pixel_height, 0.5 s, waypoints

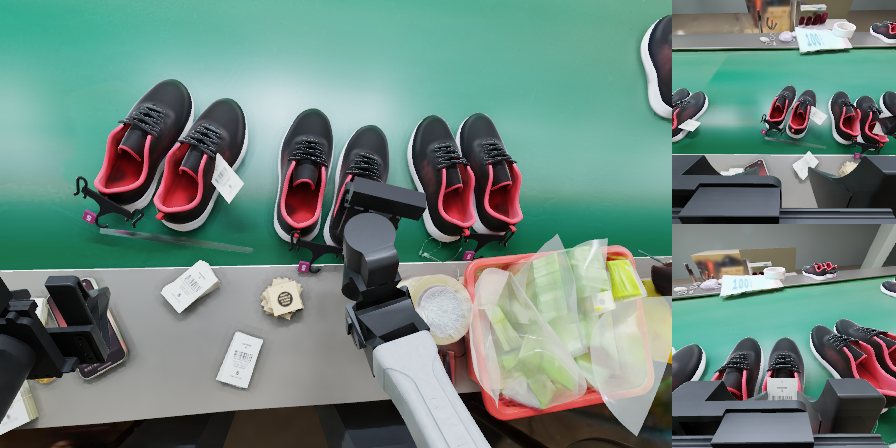R 135 571 149, 17 46 87, 98 0 -19, 43. L -221 421 -7, -4 65 76, 100 2 3, 74. Camera 661, 15 97 19, 99 -16 0

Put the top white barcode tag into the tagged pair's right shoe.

R362199089501501499496 L064300240500500500501
